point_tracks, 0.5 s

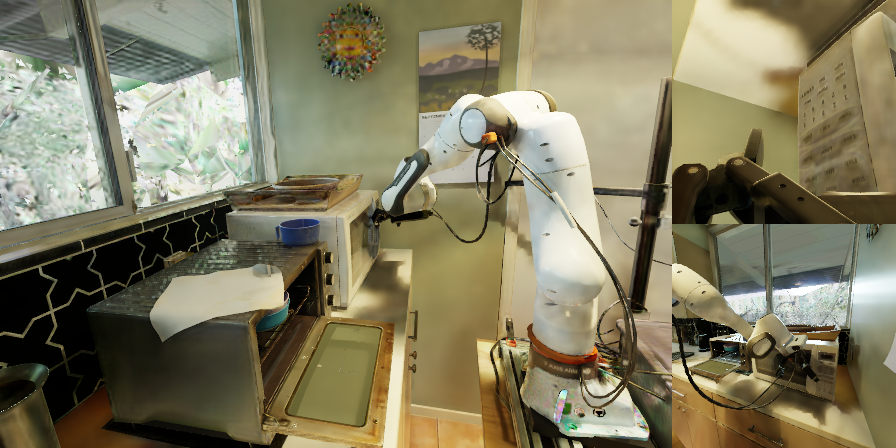R 207 10 1317, -13 63 77, -96 10 -25, 89. Camera 498, -5 -97 -24
0: (395.2, 206.7, 1.225)
1: (399.4, 225.1, 1.331)
2: (374.7, 227.9, 1.303)

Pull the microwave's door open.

0: (413.8, 208.1, 1.180)
1: (421.3, 227.4, 1.277)
2: (394.1, 229.3, 1.270)
